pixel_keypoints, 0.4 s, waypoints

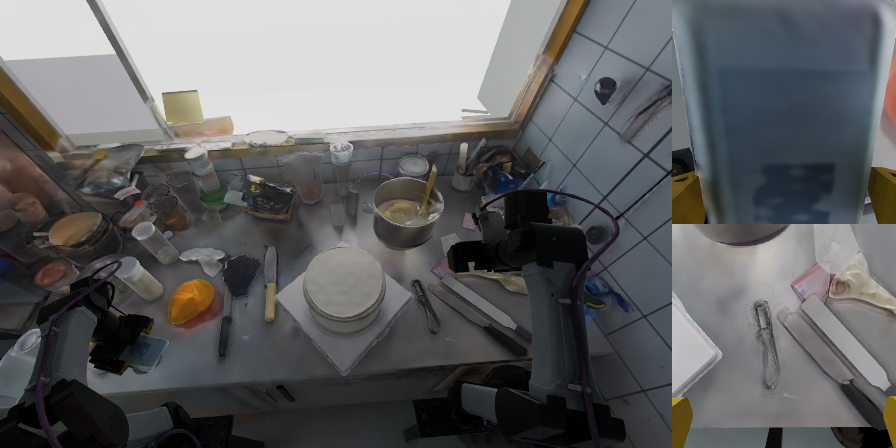R 328 82 659, -1 22 98, 100 -5 2, 93. L -516 318 722, -8 66 75, 18 -73 66, 76. Camera 880, -3 -65 -76

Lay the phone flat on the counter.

R670543500 L297675585320680557309712599
